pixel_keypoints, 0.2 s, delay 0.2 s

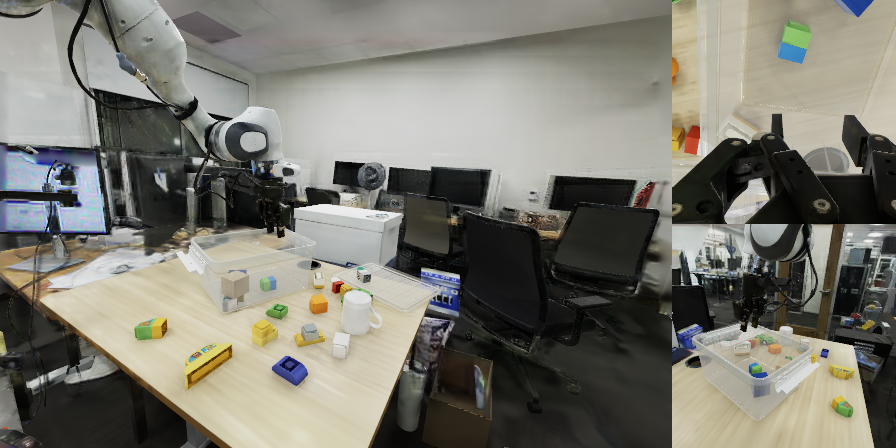R -183 24 810, 3 94 35, -73 -22 64, 49. Camera 403, 6 -97 -23

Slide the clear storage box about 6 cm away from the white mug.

R445453396448524390438513393
